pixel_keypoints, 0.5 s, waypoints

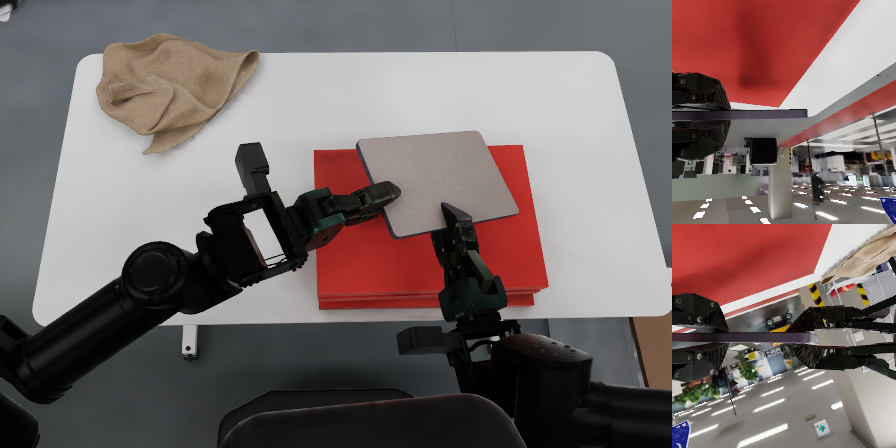R 167 -20 729, -18 -90 39, 36 -43 -83, 10. L 86 -42 705, 82 -27 50, 36 -43 -83, 10. Camera 884, 2 -33 -95

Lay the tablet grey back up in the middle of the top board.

R630594499598494514619469482 L491491504560454510554464498
